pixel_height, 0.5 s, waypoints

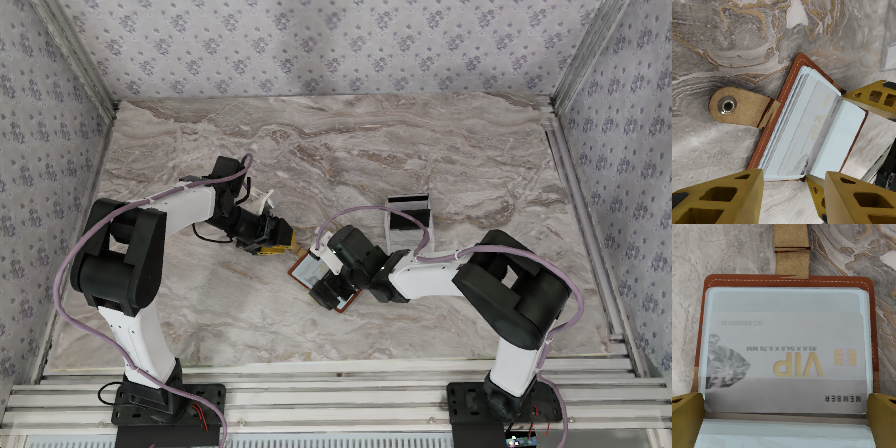R -16 952 423, -46 80 37, 61 -1 79, 84. L -111 911 467, 70 71 -7, 71 -71 -8, 29. Camera 970, -1 87 50, 100 1 0

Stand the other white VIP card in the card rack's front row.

R331272029502500502497 L288252047497501501499
